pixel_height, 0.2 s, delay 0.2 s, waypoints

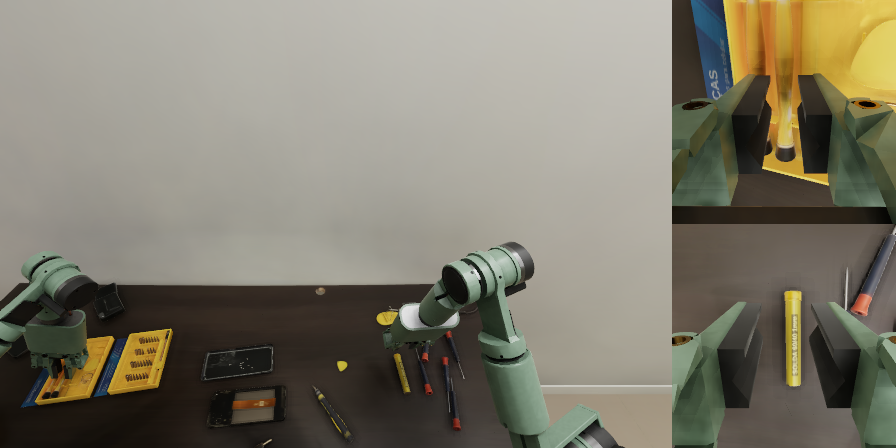R 150 624 394, -4 94 33, 100 1 9, 25. L -611 705 373, -34 94 -6, 93 34 14, 14. Base. Camera 737, 0 61 80, 100 -1 0

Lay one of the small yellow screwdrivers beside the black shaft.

R404343113499501501499 L064373027500500501499 B499500500
